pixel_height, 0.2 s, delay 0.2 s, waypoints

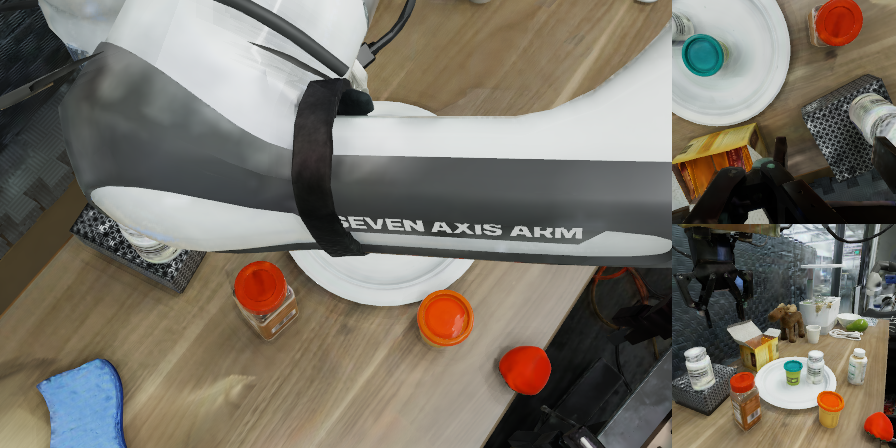R -102 541 246, 3 100 1, -83 3 -56, 61. Camera 736, 0 95 32, 100 0 0

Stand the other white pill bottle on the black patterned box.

R296156185499501503501
